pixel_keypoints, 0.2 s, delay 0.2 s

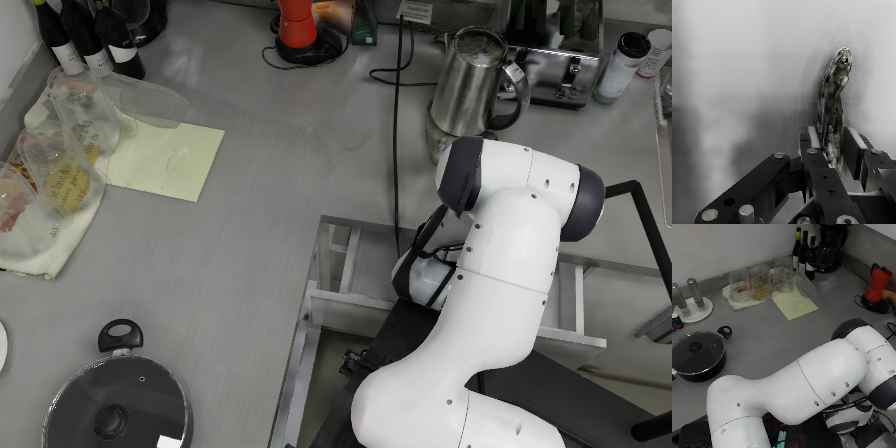R 280 170 1398, 4 41 91, -18 90 -40, 21. Camera 1142, 0 -49 -87

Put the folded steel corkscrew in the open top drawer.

R624581497616600494615612500
